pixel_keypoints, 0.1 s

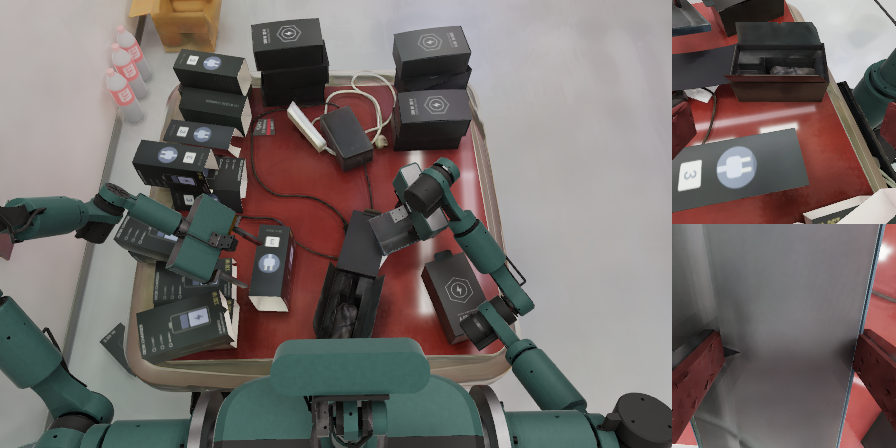R 165 -15 1185, -13 29 95, -42 -88 22, 58. L -175 76 1013, 75 46 48, -25 86 -44, 86. Camera 1183, -1 -46 -89

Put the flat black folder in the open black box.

R537510448531548458508516444 L361517500405595499422520501
